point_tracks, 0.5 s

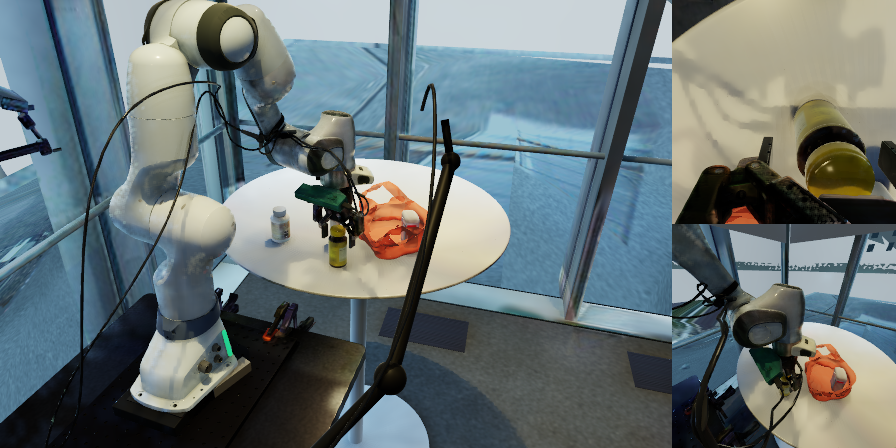R 6 46 1405, 1 88 47, -80 -27 53, 83. Camera 782, -1 -88 -48
0: (337.9, 200.2, 1.348)
1: (354.6, 247.4, 1.378)
2: (322.7, 235.9, 1.433)

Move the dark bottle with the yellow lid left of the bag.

0: (337.6, 199.8, 1.348)
1: (347.3, 244.6, 1.389)
2: (328.9, 237.9, 1.421)
